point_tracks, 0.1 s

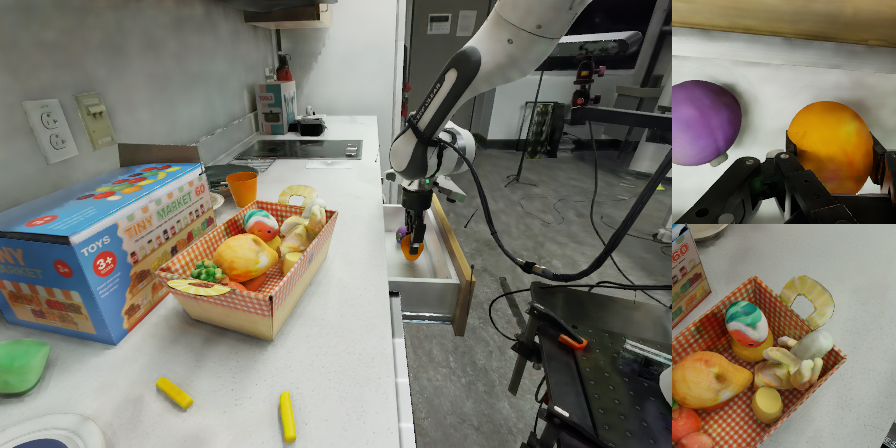R 202 59 879, 1 91 41, 0 41 -91, 49. Camera 546, -2 -89 -46
0: (415.8, 203.8, 0.831)
1: (409.1, 240.1, 0.911)
2: (414.5, 252.2, 0.848)

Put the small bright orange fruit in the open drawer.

0: (412.8, 208.7, 0.842)
1: (407.3, 247.7, 0.903)
2: (409.5, 252.7, 0.876)
